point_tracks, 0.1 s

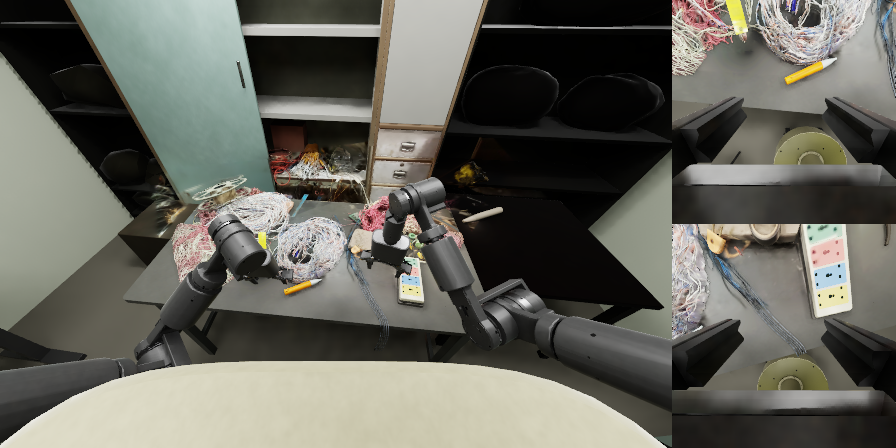R 157 154 752, 8 58 81, 92 26 -27, 78. L -201 178 714, 0 50 87, 100 0 -1, 78. Base. Camera 800, 0 -73 -68
0: (387.5, 253.6, 0.655)
1: (369.3, 266.1, 0.766)
2: (398.4, 275.6, 0.739)
10: (260.4, 268.3, 0.610)
11: (287.1, 281.1, 0.714)
12: (256.0, 281.0, 0.715)
base: (0.000, 0.000, 0.000)

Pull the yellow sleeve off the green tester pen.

10: (260.4, 268.4, 0.611)
11: (287.1, 281.2, 0.714)
12: (255.9, 281.1, 0.715)
base: (0.011, 0.000, 0.000)
